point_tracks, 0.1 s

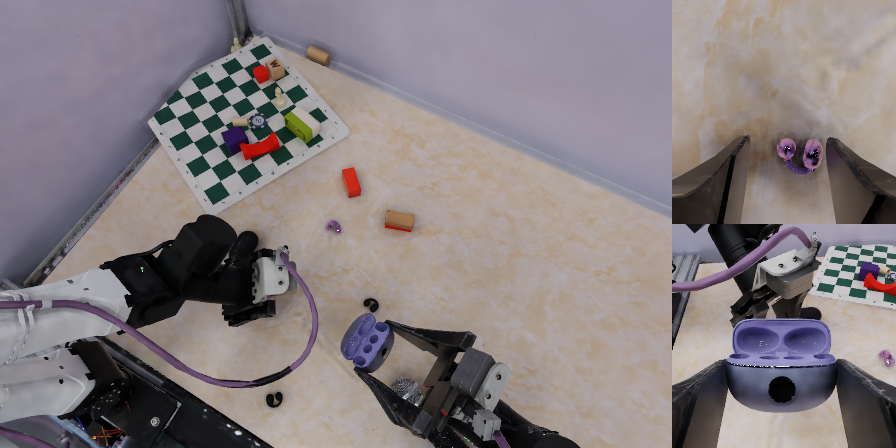R 54 155 527, -81 -57 12, 58 -74 34, 65. L -111 125 727, 70 21 68, 9 92 -39, 45. Camera 753, 1 -40 -92
0: (463.2, 411.8, 0.512)
1: (360.8, 380.5, 0.512)
2: (398.4, 322.0, 0.541)
10: (206.0, 290.3, 0.645)
11: (271.3, 317.4, 0.714)
12: (269.9, 279.3, 0.739)

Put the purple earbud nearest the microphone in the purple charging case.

0: (463.2, 411.8, 0.512)
1: (370.4, 365.6, 0.519)
2: (389.6, 335.7, 0.534)
10: (207.2, 296.1, 0.659)
11: (270.3, 323.8, 0.727)
12: (269.0, 285.7, 0.754)
